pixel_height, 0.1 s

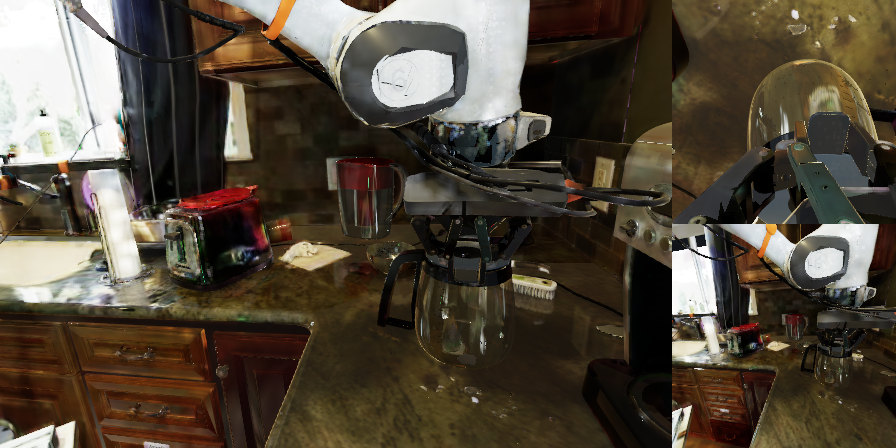R 163 204 444, 10 96 26, -94 1 33, 35. Camera 371, -2 28 96, 100 6 0

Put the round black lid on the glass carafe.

R466270170500500500520
